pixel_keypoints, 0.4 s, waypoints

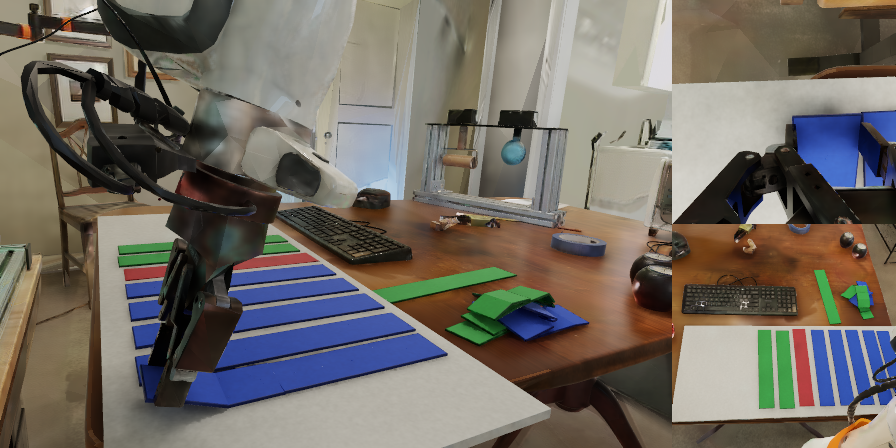R -133 118 360, -35 93 10, -44 -26 86, 49. Camera 249, 5 -97 -22

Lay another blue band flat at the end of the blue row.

R389525488345771499336711471
